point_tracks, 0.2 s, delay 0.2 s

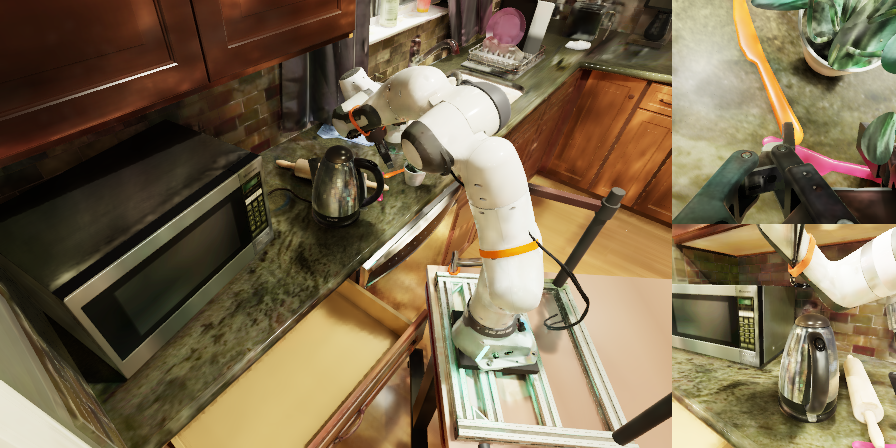R 182 -217 1335, 42 63 65, 13 67 -73, 50. Camera 843, 0 -72 -69
0: (376.3, 134.4, 1.257)
1: (386.3, 156.0, 1.361)
2: (390.9, 167.2, 1.309)

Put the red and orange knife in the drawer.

0: (376.4, 132.8, 1.265)
1: (385.6, 154.0, 1.371)
2: (390.3, 165.3, 1.320)
